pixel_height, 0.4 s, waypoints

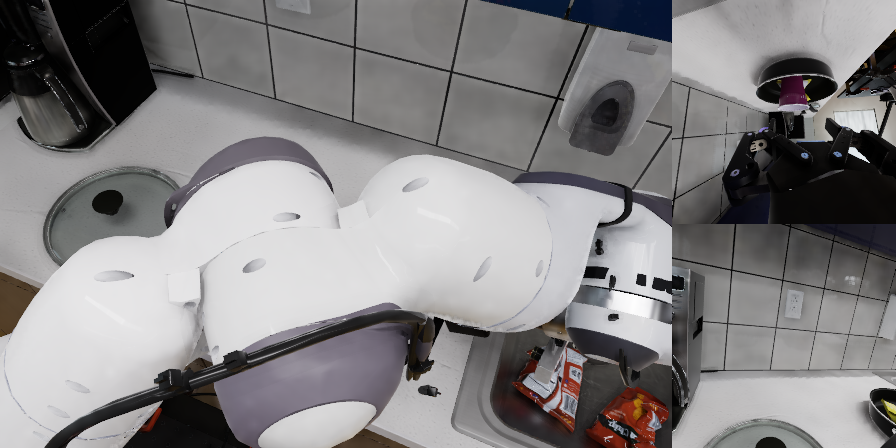R 158 704 423, -72 49 49, -57 -1 -82, 87. Camera 873, 0 80 60, 100 0 0

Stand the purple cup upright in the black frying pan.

done
